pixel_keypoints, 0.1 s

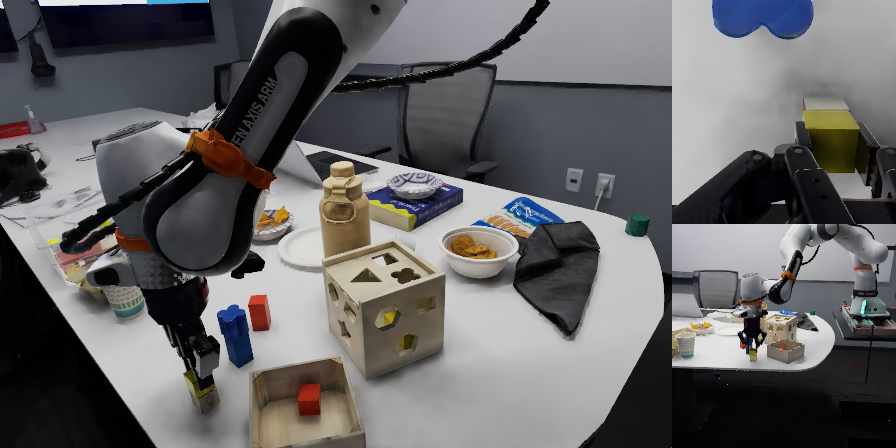R -191 210 600, 9 90 43, 68 26 -68, 30. Camera 481, -8 -90 -42

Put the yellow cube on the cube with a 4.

R344619500361716486369730515
